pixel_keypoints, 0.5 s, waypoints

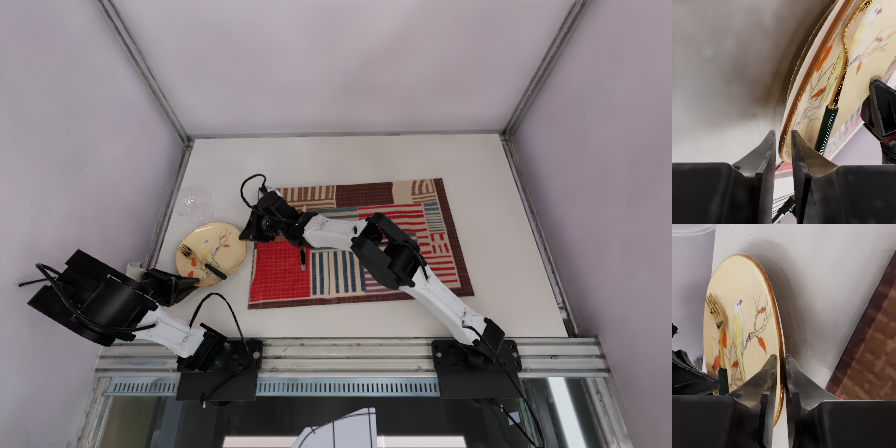R -264 32 945, -80 -3 60, 59 13 79, 4. L -387 159 882, 35 -16 92, 23 -94 -25, 8. Camera 860, -3 -50 -86

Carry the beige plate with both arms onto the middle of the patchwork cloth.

R465501421431495435436496428 L336587427377561435376572433
